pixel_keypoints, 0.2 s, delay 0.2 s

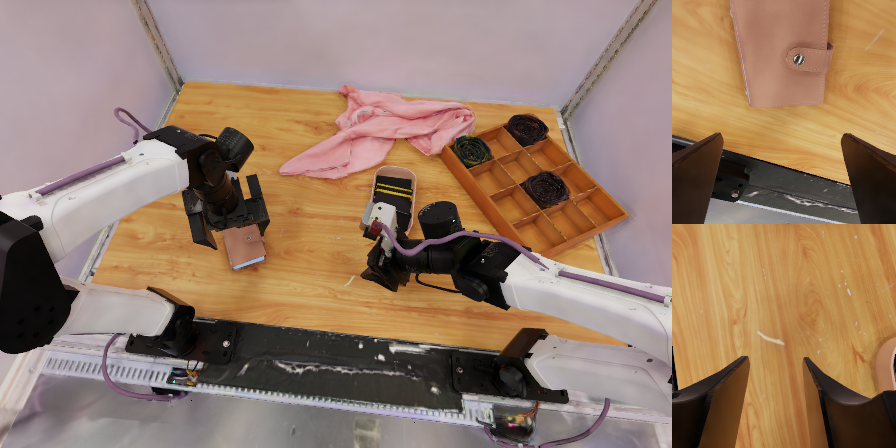R 62 78 675, -80 4 60, 31 -82 47, 41. L -197 21 700, -6 34 94, 95 -28 16, 88. Camera 714, 0 -50 -86

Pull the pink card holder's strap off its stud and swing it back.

R590569495525587485531547483 L389478518429501515376527510
